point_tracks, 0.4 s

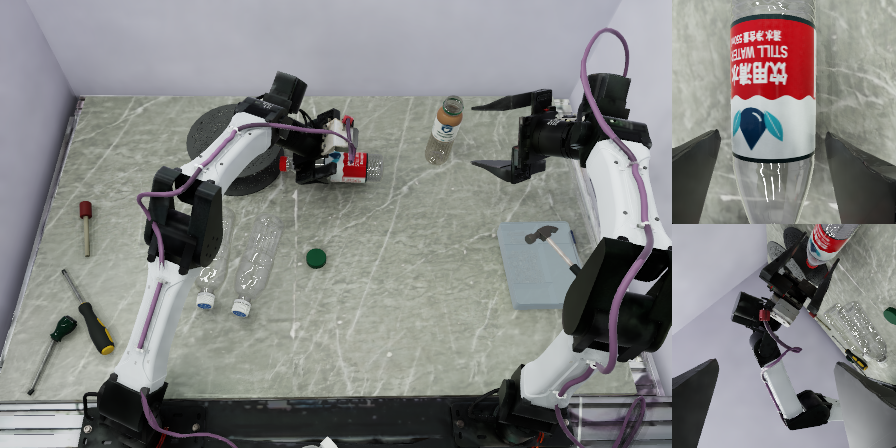R 245 -148 907, -62 -21 76, 8 94 32, 87. L -15 -129 1121, 70 24 67, -5 96 -28, 80. Camera 948, 2 -52 -86
0: (547.9, 142.7, 0.817)
1: (482.6, 103.6, 0.890)
2: (481.9, 167.1, 0.925)
10: (284.4, 142.3, 1.041)
11: (327.6, 184.4, 1.107)
12: (330.3, 139.9, 1.135)

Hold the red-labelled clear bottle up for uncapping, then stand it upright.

0: (547.7, 143.0, 0.818)
1: (482.4, 103.9, 0.892)
2: (481.6, 168.1, 0.926)
10: (284.3, 146.7, 1.059)
11: (326.6, 188.0, 1.125)
12: (329.2, 144.1, 1.154)
